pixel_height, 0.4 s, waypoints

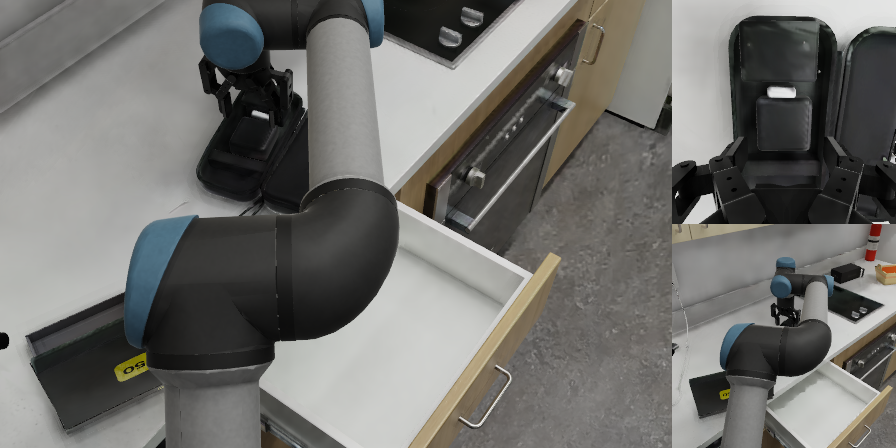R -130 873 938, 0 100 0, 96 0 -29, 67. Camera 952, 0 77 64, 100 0 0

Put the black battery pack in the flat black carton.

R252132034500499500500
